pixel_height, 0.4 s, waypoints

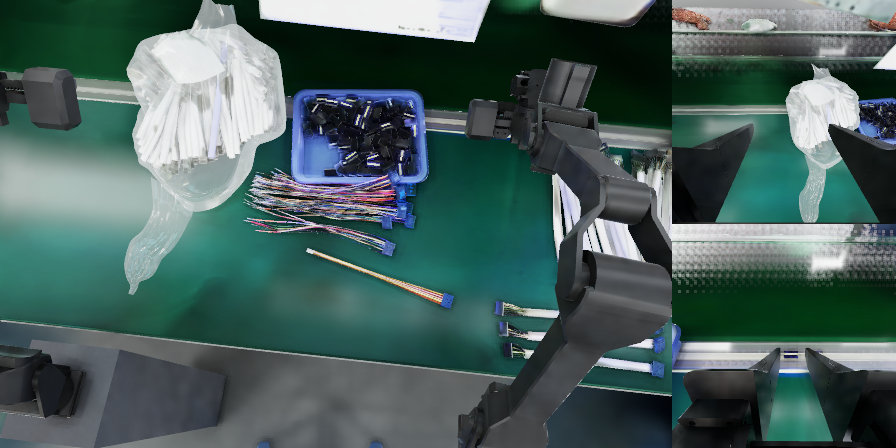R 310 693 467, 7 72 69, 99 0 -11, 29. L -369 468 365, 10 67 74, 99 -1 -12, 86. Camera 738, 0 93 36, 100 0 0

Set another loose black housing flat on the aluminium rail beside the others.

R431109059500513501499 L034082271500500500501
